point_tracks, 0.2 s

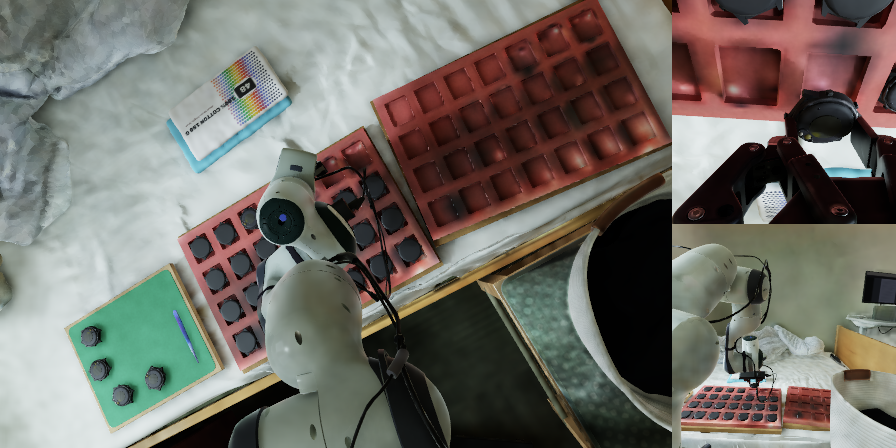R -79 -96 1105, 0 -26 97, -82 55 15, 45. Camera 1137, -20 -9 -98
0: (294.0, 189.7, 0.989)
1: (311.3, 169.9, 1.100)
2: (286.1, 187.1, 1.110)

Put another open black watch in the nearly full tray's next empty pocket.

0: (293.5, 193.9, 0.994)
1: (302.2, 180.6, 1.109)
2: (292.6, 187.2, 1.112)
